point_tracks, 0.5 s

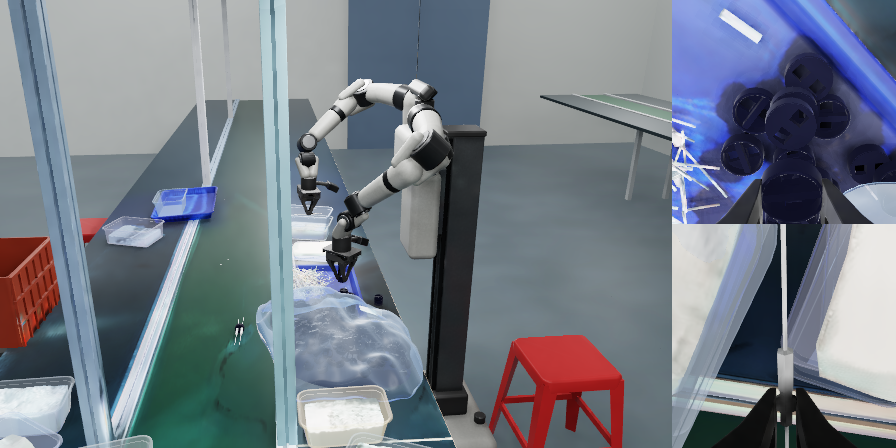R -101 -45 2164, -2 93 36, 28 35 -89, 7. L 17 158 1767, 1 94 35, 77 21 -60, 23. Camera 833, 0 -94 -34
0: (308.7, 180.3, 2.120)
1: (307.6, 210.5, 2.176)
2: (309.4, 213.0, 2.151)
10: (341.7, 239.5, 1.725)
11: (347.5, 278.8, 1.754)
12: (336.2, 274.9, 1.780)

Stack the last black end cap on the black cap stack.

0: (305.3, 175.9, 2.176)
1: (305.8, 205.7, 2.229)
2: (305.8, 207.6, 2.209)
10: (358.3, 238.7, 1.710)
11: (362.2, 278.2, 1.740)
12: (352.1, 274.7, 1.762)
